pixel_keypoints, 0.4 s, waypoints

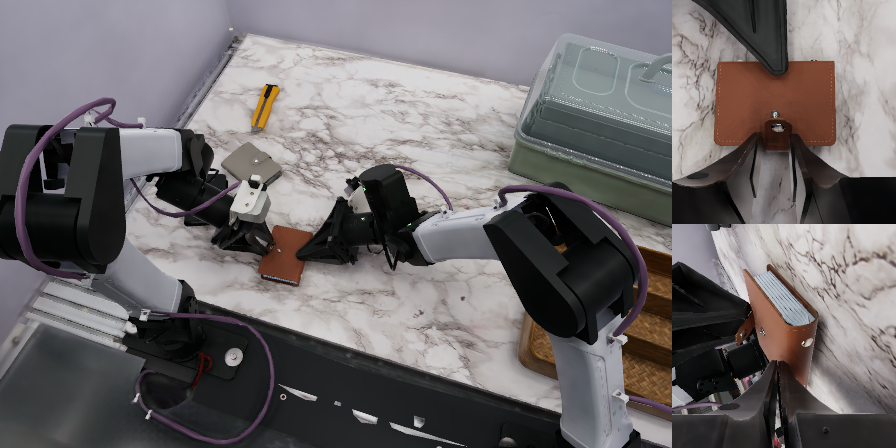R -56 46 772, -86 9 50, 46 56 69, 0. L -125 32 764, 81 45 37, -24 83 -50, 20. Camera 714, -1 -52 -85

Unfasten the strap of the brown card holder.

R528533494466535497471544496 L366480498424549491434505504
